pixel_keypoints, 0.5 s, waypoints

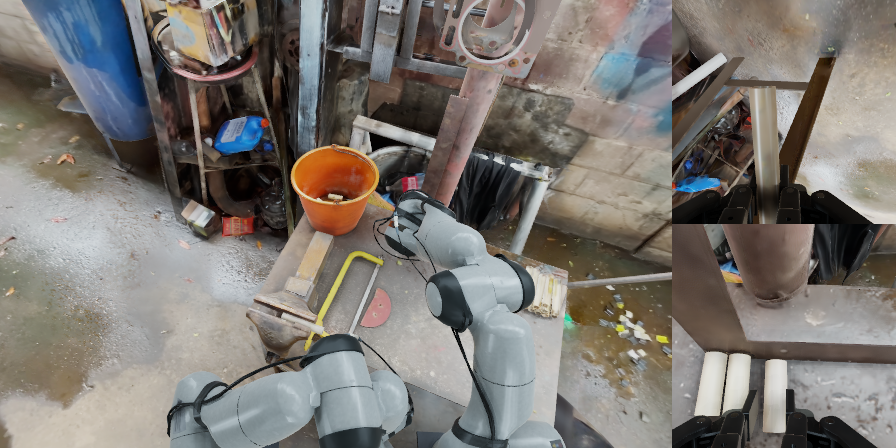R 315 96 1428, 15 10 98, 94 30 -17, 27. L -9 561 1309, -42 -17 89, -61 78 -13, 18. Camera 1262, 2 -57 -82

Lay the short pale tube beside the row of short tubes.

R591533426584534432594538432 L478783587461744569466739568
